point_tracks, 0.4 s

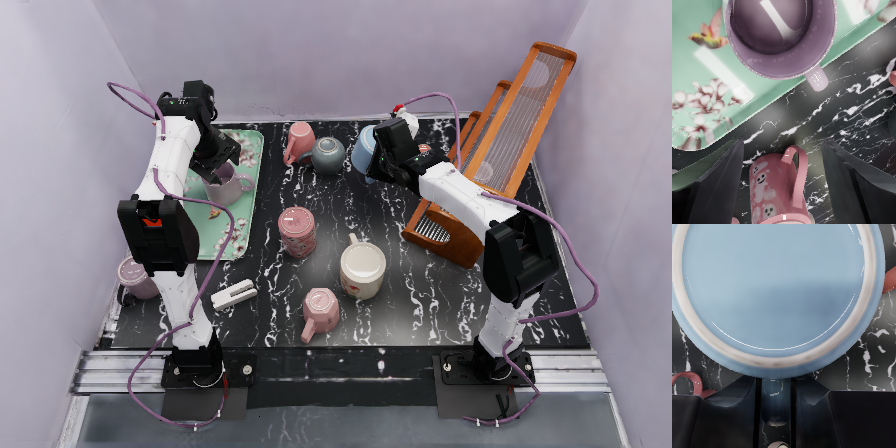R 93 -135 999, -19 -29 94, 94 21 25, 16. L -271 -132 994, -11 22 97, 57 -79 25, 58. Camera 953, -1 -50 -86
0: (389.3, 177.9, 0.887)
1: (367.2, 166.9, 0.995)
2: (380.9, 170.6, 1.004)
10: (215.8, 150.2, 0.878)
11: (234.3, 157.7, 1.004)
12: (213.9, 182.0, 0.984)

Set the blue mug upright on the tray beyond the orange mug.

0: (390.1, 177.0, 0.838)
1: (363.5, 157.7, 0.934)
2: (370.3, 161.2, 0.944)
10: (208.1, 141.6, 0.821)
11: (243.2, 143.2, 0.938)
12: (225.6, 172.2, 0.938)
